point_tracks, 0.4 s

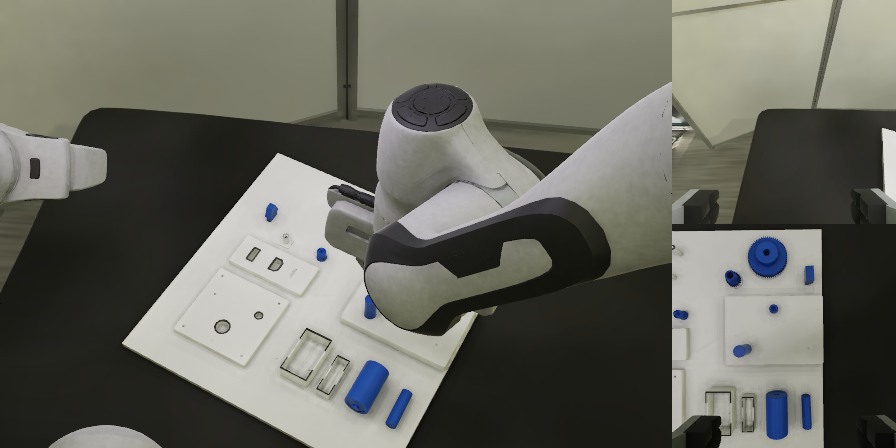R 82 71 936, 0 61 79, 87 39 -30, 76. L -359 -79 1005, 7 -12 99, 100 7 -6, 76. Camera 955, 0 -61 -79
0: (417.2, 222.1, 0.841)
1: (371.4, 270.0, 0.951)
2: (448.0, 305.5, 0.922)
10: (-10.3, 163.7, 0.886)
11: (76.3, 161.1, 1.002)
12: (-1.4, 155.6, 1.008)

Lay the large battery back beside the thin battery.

0: (418.0, 223.1, 0.841)
1: (371.8, 270.7, 0.951)
2: (450.0, 306.7, 0.921)
10: (-10.2, 163.8, 0.886)
11: (77.3, 161.2, 1.002)
12: (-2.2, 155.6, 1.008)
